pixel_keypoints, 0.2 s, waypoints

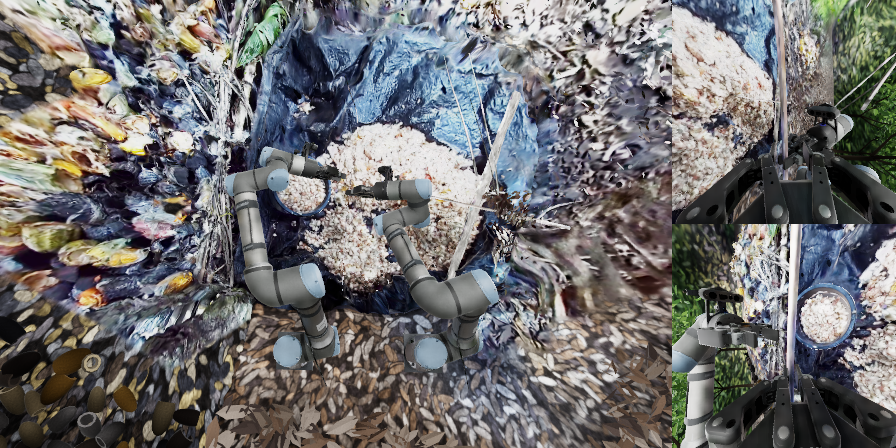R 56 -125 1618, -89 2 45, 44 17 88, 14. L 19 -186 1599, 90 20 39, 41 -7 -91, 45. Camera 1970, -5 -30 -95

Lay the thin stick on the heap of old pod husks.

R542451500513453504514454496 L487424511517433514512437507
